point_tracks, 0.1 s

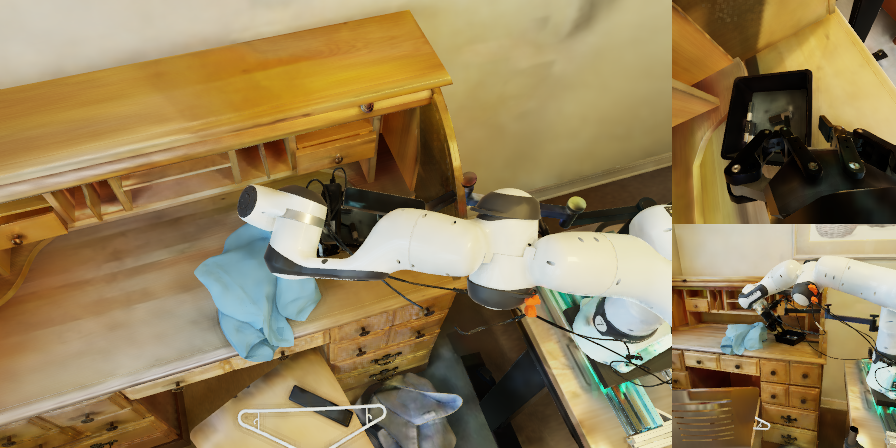R 19 31 1336, 58 22 79, -1 97 -26, 46. Camera 1411, 0 -53 -85
0: (314.3, 225.9, 1.242)
1: (343.5, 223.7, 1.344)
2: (343.3, 249.0, 1.327)

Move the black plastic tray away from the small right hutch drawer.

0: (312.4, 227.4, 1.242)
1: (341.5, 227.4, 1.345)
2: (339.9, 252.5, 1.327)
